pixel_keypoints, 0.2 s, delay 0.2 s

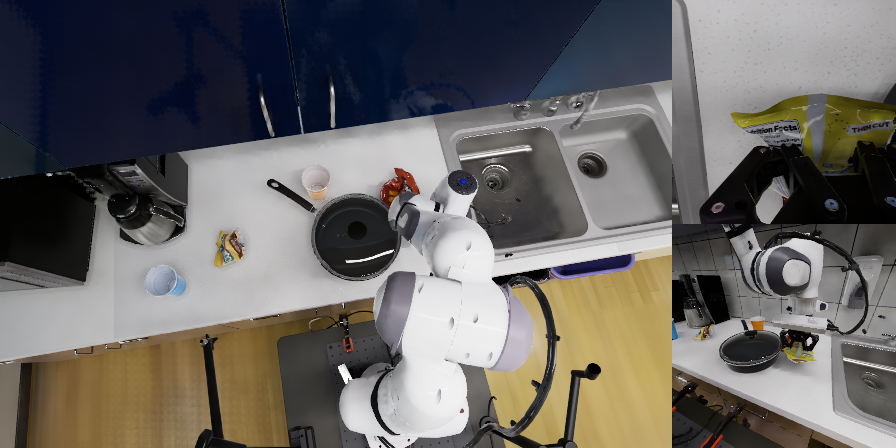R 281 13 1199, -1 32 95, -97 23 -9, 44. Camera 1221, 0 -31 -95

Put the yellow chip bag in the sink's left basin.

R600488495599504495583510496
